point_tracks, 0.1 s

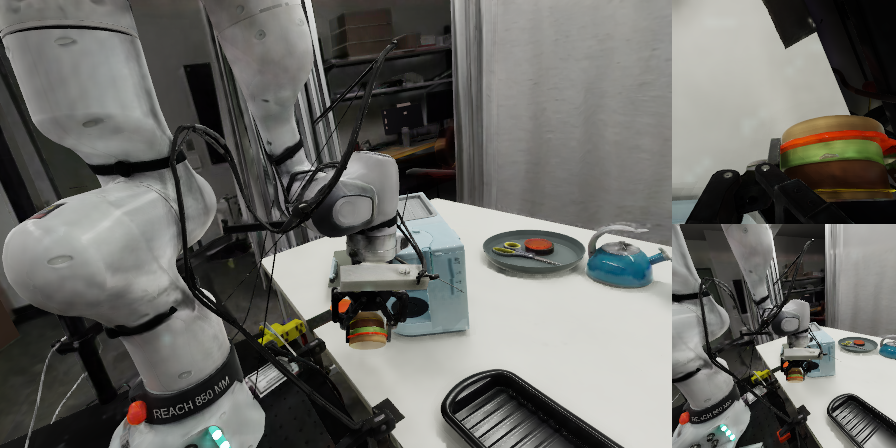R 61 218 630, -1 97 25, -100 0 -3, 74. Camera 492, -18 -93 -32
0: (369.9, 280.1, 0.599)
1: (392.1, 337.7, 0.631)
2: (343.5, 338.3, 0.628)

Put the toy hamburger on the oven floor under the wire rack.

0: (355.4, 270.4, 0.629)
1: (374.7, 327.3, 0.648)
2: (348.3, 327.2, 0.660)
